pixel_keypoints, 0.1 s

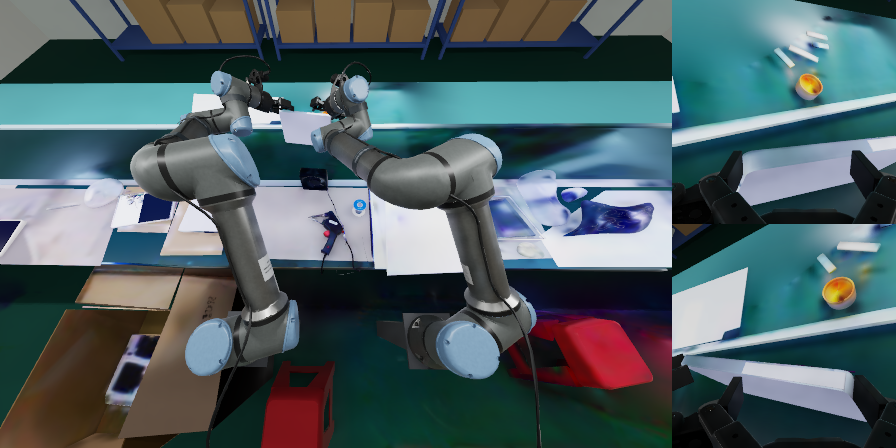R -60 -500 898, -42 -24 87, 87 15 46, 88. L -230 -526 921, 51 -19 84, 86 14 -49, 88. Camera 771, -1 -42 -91

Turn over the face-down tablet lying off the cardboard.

R499331502477329498499341497 L432325505462330498445332498
